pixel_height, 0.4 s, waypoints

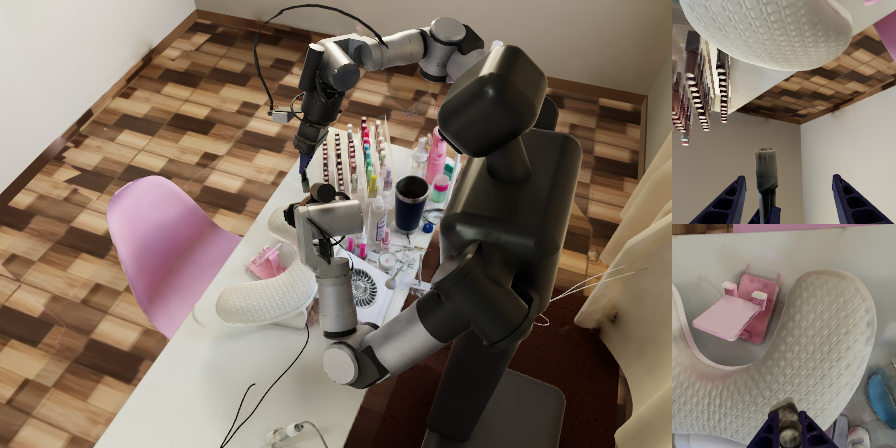R -87 933 965, -35 92 -17, 32 29 90, 13. L -73 948 848, -19 71 68, -96 0 -27, 50. Camera 1217, 0 76 64, 100 0 0

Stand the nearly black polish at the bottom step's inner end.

R318166246512570475493 L316239272500500500518
